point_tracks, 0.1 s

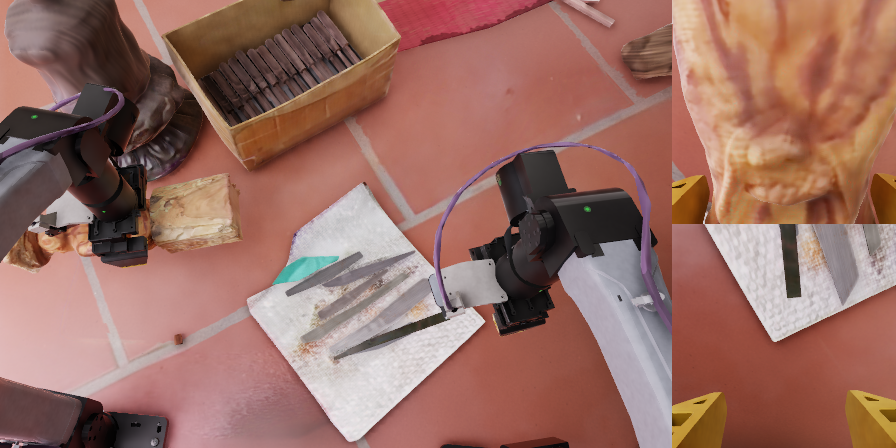R 208 95 657, -7 40 91, -24 -90 37, 57. L -294 4 728, -2 38 92, -16 -91 37, 79. Camera 793, 1 -37 -93
0: (530.6, 266.4, 0.548)
1: (502.7, 323.5, 0.643)
2: (481.9, 268.3, 0.672)
10: (103.3, 190.8, 0.617)
11: (136.6, 196.8, 0.746)
12: (137.1, 258.2, 0.710)

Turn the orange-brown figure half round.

0: (530.5, 266.4, 0.548)
1: (502.7, 323.6, 0.643)
2: (481.8, 268.2, 0.672)
10: (108.1, 193.7, 0.618)
11: (142.2, 211.0, 0.740)
12: (141.0, 247.4, 0.718)
